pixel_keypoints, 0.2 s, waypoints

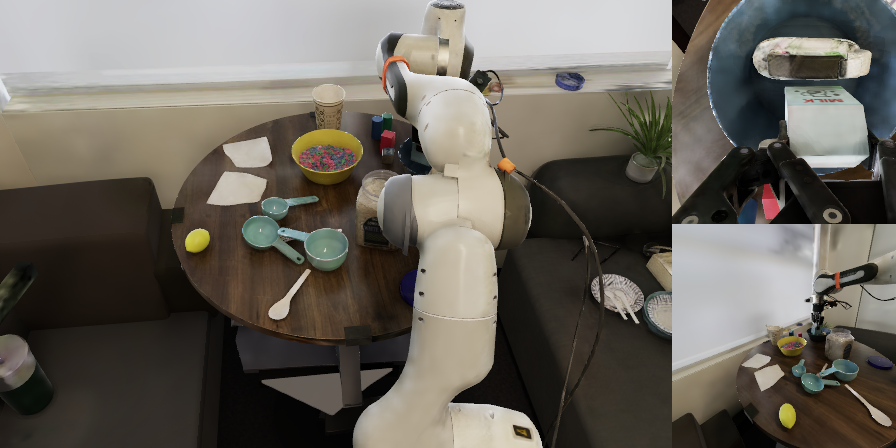R 215 -197 1317, 0 67 74, -50 64 -58, 52. Camera 897, 0 -70 -71

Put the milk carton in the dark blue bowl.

R594327520591383508585394526
